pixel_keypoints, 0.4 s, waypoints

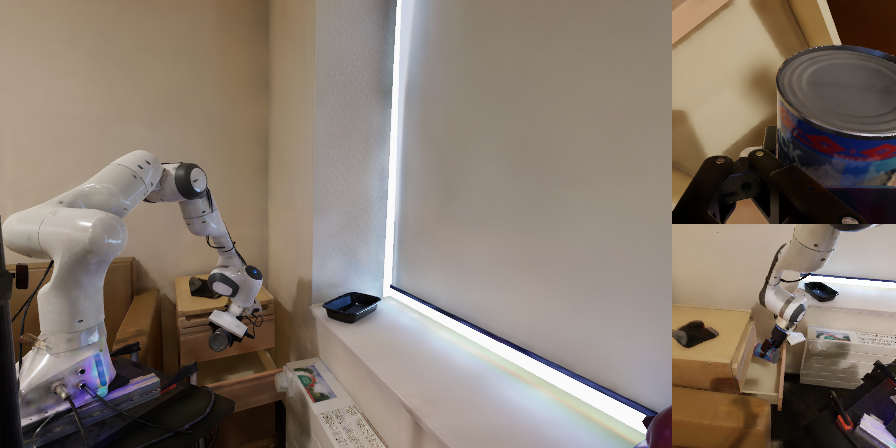R -444 451 1340, -45 82 37, -87 -49 1, 75. Camera 518, 2 -99 -12

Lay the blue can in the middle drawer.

R393691522395724529380725513
